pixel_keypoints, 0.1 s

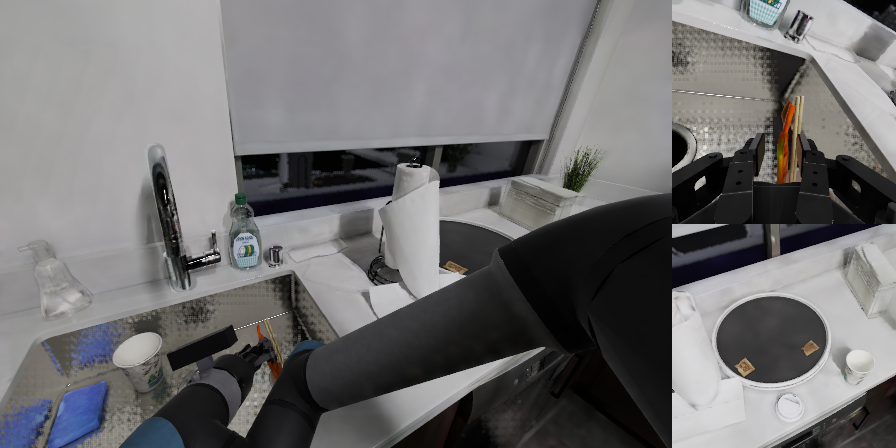R -159 245 528, 5 5 100, 92 -40 -3, 30. Camera 465, 4 -91 -42

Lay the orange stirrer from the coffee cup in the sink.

R395727542410687534435674531
